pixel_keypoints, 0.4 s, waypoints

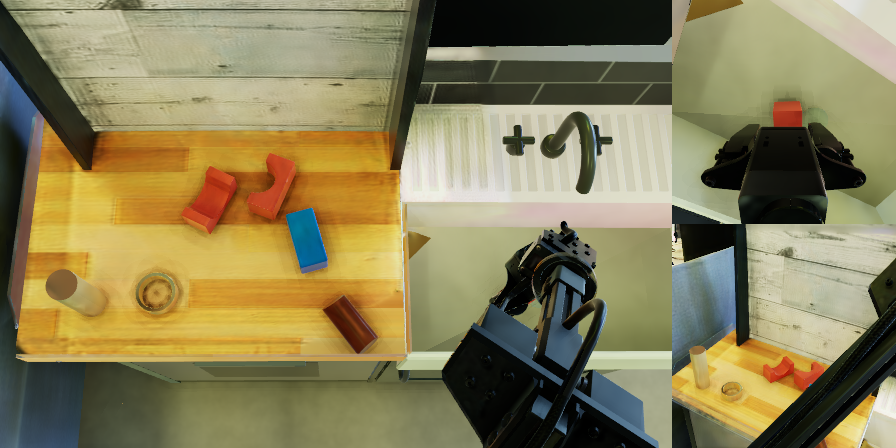R 205 80 784, -2 30 95, 87 -47 17, 46. Camera 817, 1 -30 -95

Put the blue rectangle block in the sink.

R696514363631586385693542385
